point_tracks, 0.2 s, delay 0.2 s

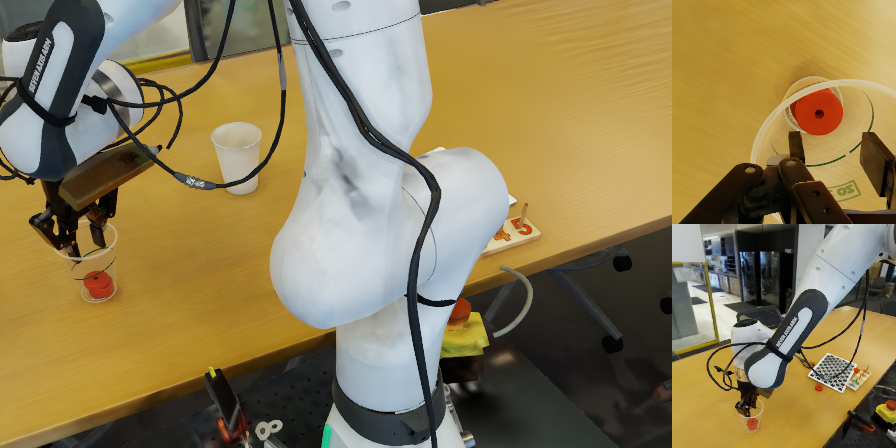R -370 35 1151, 0 78 62, -60 50 -63, 41. Camera 832, -1 -78 -62
0: (69.7, 181.3, 1.076)
1: (103.1, 236.8, 1.170)
2: (70.4, 258.1, 1.132)

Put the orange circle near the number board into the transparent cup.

0: (75.3, 139.8, 1.038)
1: (109.9, 200.5, 1.132)
2: (76.3, 221.8, 1.093)
